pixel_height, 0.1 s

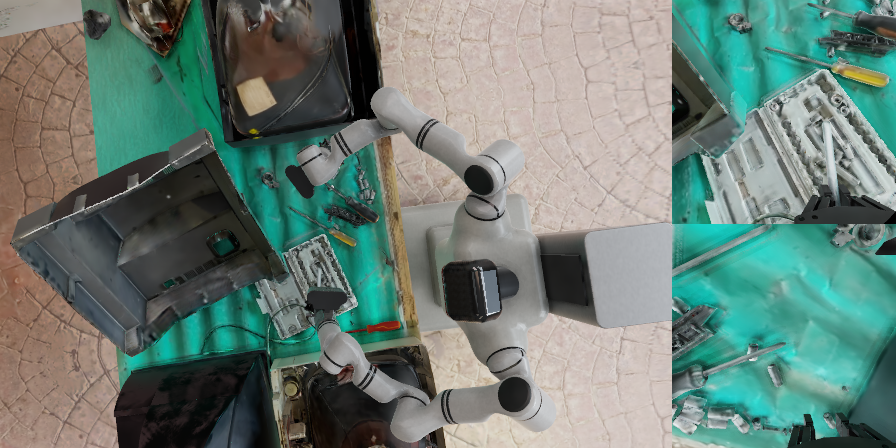R -12 1446 296, 14 95 27, -60 -13 79, 29. L -58 1434 -127, -16 94 32, 98 18 -6, 11. Camera 1511, -1 100 6, 100 1 0

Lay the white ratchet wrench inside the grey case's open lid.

R335151068503484497501 L310298079502483502489
